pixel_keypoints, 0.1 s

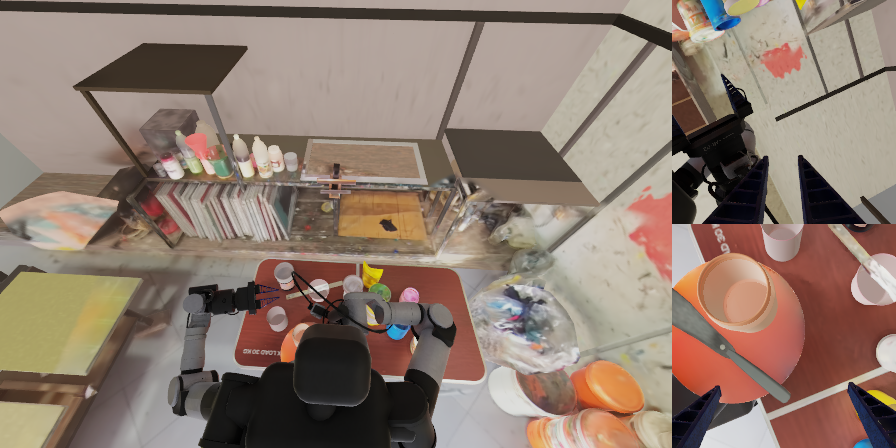R -29 400 998, -38 45 81, 41 -71 58, 102. L -230 272 993, 96 -8 25, -16 -94 31, 26. Camera 1349, 1 -63 -77

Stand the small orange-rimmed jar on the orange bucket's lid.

R519639497499670494513623500 L409611500441593502442615498
